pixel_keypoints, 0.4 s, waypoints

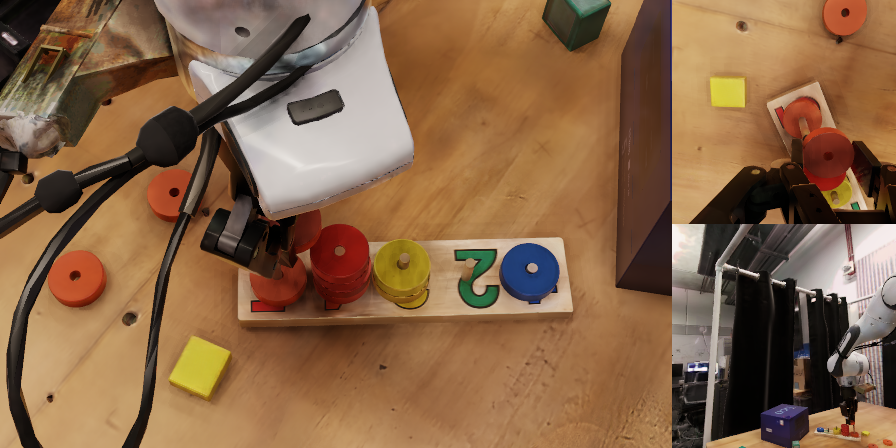R -25 -2 564, 2 45 89, 40 -82 41, 36. Camera 581, 0 -45 -89

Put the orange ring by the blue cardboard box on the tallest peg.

R423345490432535505446492479
